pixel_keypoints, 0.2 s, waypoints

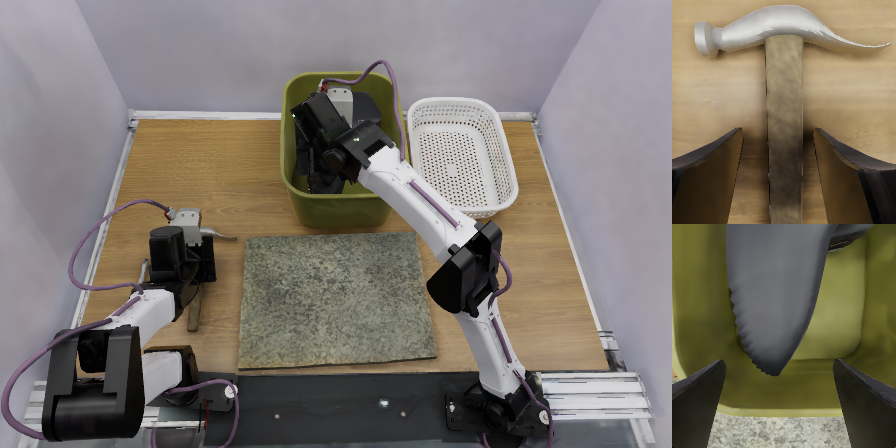R -9 -127 927, -5 -27 96, 100 -3 4, 86. L -310 86 1014, -5 -31 95, 100 -2 5, 56. Camera 940, 2 -52 -85

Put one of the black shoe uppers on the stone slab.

R498421499470408499522406500 L349592506379555503349556505
